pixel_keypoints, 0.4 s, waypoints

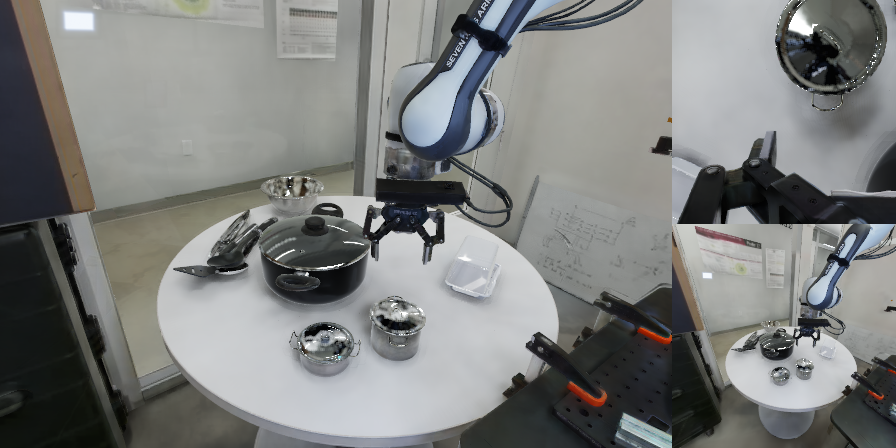R 121 71 717, -4 94 33, -100 -6 7, 82. Camera 518, 3 -89 -45

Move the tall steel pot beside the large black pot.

R563533540577619541538615535
